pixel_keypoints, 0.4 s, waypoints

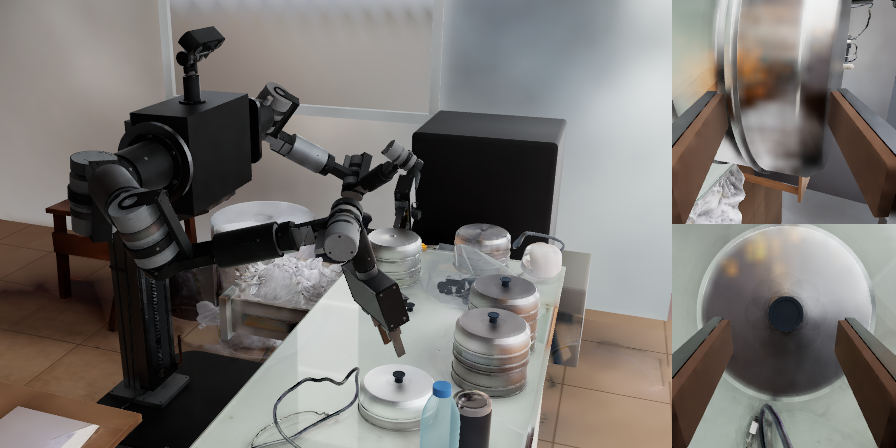R 107 225 1437, 31 83 46, 43 32 -85, 44. L 170 20 2120, -25 66 -71, -10 -75 -66, 42. Camera 852, 0 -94 -34

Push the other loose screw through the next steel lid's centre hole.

R539603500547666501566690498 L569472501560509507561517494
